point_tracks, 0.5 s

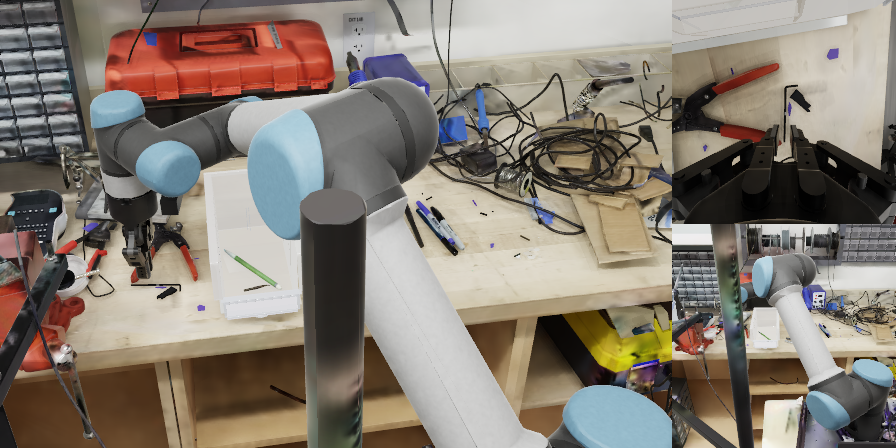R -315 67 1370, 0 81 59, 2 59 -81, 15. Camera 899, 0 -81 -58
0: (133.3, 204.4, 1.300)
1: (145.7, 258.2, 1.384)
2: (142.1, 271.4, 1.356)

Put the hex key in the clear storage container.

0: (134.0, 214.9, 1.311)
1: (146.2, 267.5, 1.396)
2: (142.7, 280.8, 1.368)
